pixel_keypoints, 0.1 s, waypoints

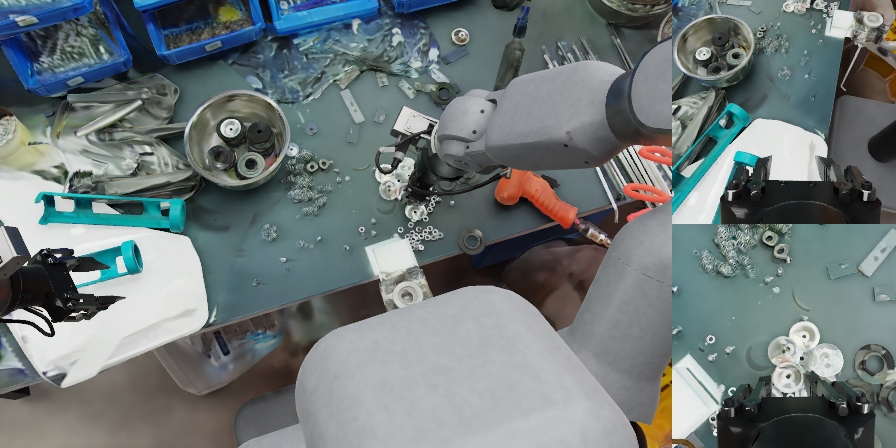R 123 -55 1138, -19 23 95, 39 -87 29, 34. L -309 81 910, 40 5 91, 52 81 -28, 49. Camera 1076, 0 -32 -95

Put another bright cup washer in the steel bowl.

R589410472562458476571428473 L208591499289620499267554500
